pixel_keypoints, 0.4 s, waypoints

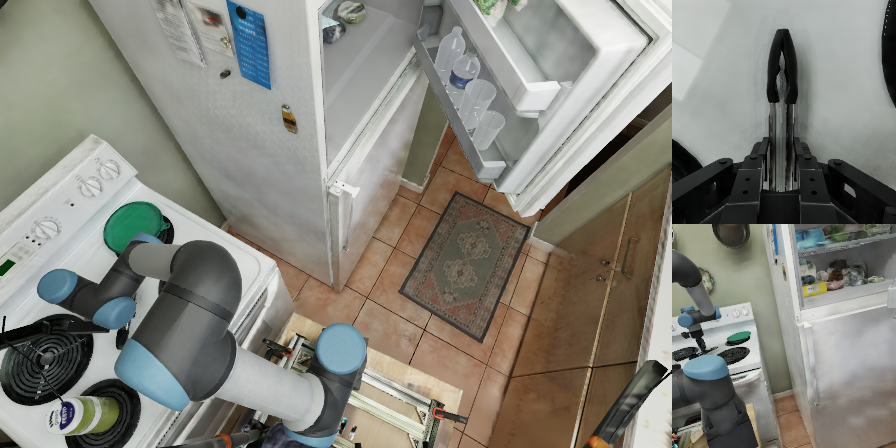R -617 264 1032, 0 45 89, -100 3 -2, 18. Camera 1074, 0 -45 -89

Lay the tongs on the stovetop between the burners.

R270620509297634507290635508
